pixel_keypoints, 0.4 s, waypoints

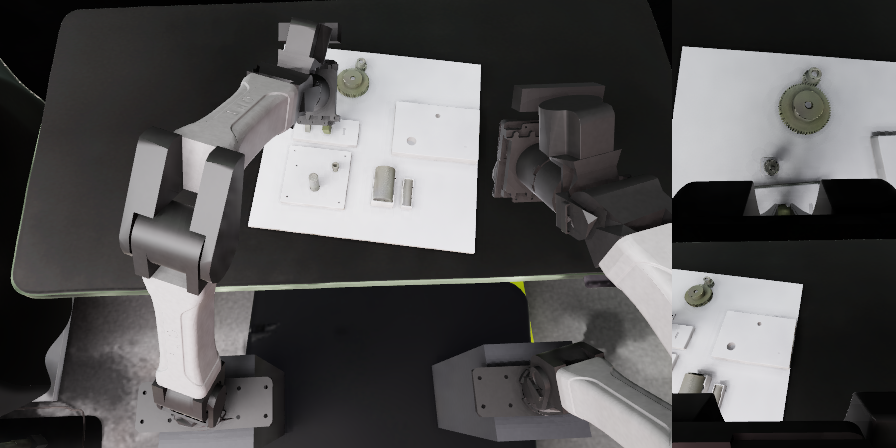R 246 -69 695, -3 -42 91, 100 -4 2, 34. L -18 -185 861, 23 -24 94, 97 9 -22, 9. Camera 786, 0 -35 -94

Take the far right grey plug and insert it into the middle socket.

R707476500651429500692427500 L474347505497347508486346505
